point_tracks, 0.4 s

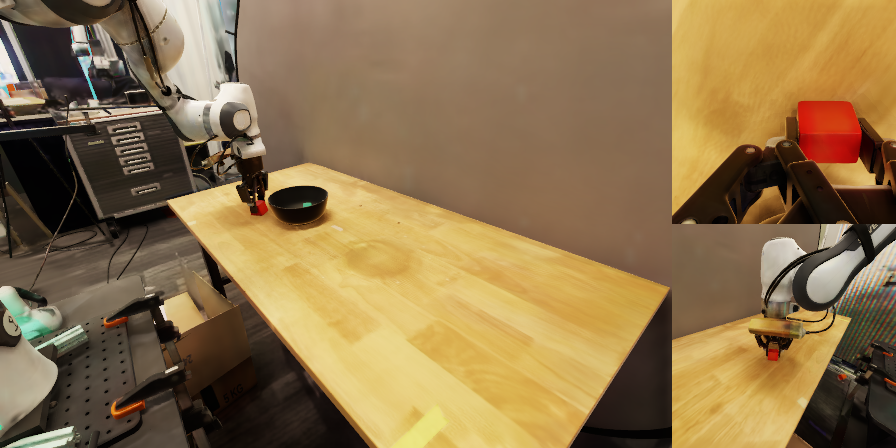R -238 -53 1009, 6 89 45, 31 -45 84, 40. Camera 417, -6 -89 -45
0: (250.6, 168.4, 0.954)
1: (252.7, 210.6, 0.983)
2: (262.7, 202.6, 1.034)

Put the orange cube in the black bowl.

0: (249.0, 160.2, 0.942)
1: (254.6, 200.5, 0.988)
2: (258.0, 198.0, 1.005)
